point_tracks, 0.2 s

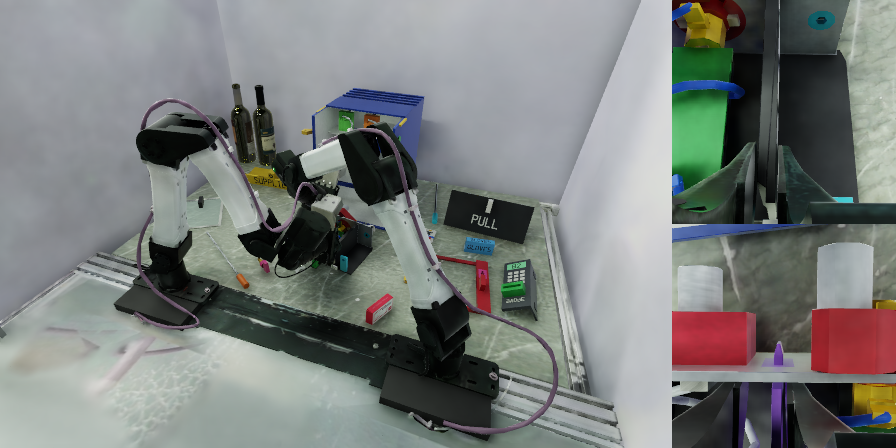R -27 -16 1019, 40 20 90, 84 31 -44, 15. L 1 49 903, 52 -26 81, 84 30 -44, 8. Camera 627, 0 -82 -58
0: (306.4, 208.0, 0.911)
1: (321.3, 216.4, 1.026)
2: (331.5, 220.2, 1.011)
10: (308.0, 260.4, 0.806)
11: (341.0, 245.5, 0.897)
12: (331.5, 241.9, 0.909)

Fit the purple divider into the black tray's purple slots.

0: (307.2, 208.3, 0.910)
1: (321.5, 217.1, 1.026)
2: (333.1, 221.3, 1.009)
10: (307.0, 260.7, 0.807)
11: (338.7, 246.0, 0.900)
12: (332.0, 243.3, 0.909)
